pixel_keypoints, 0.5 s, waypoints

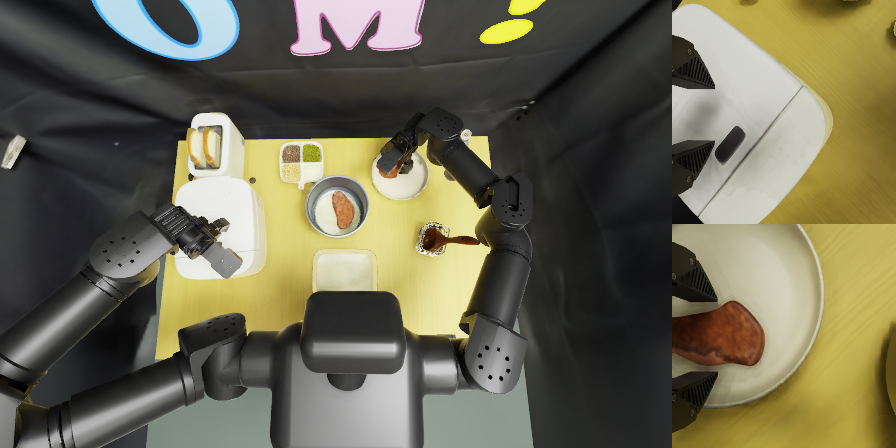R 210 -216 1055, 2 19 98, -74 -66 14, 67. L -322 30 773, -16 0 99, -70 70 -11, 49. Camera 1029, -2 -19 -98

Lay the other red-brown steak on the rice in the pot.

R563392514564421514550406511 L366520500369533499390502500
